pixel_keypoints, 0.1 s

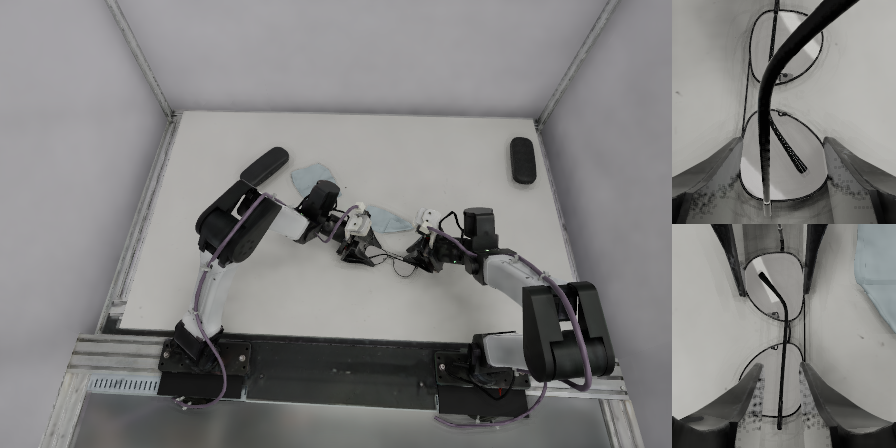R 174 71 983, -81 -7 58, 40 -79 46, 22. L 96 75 1040, 90 44 2, -38 81 -45, 50. Camera 960, -2 -49 -87

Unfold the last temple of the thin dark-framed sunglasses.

R616549499568559512574534515 L495515504535554512539540494
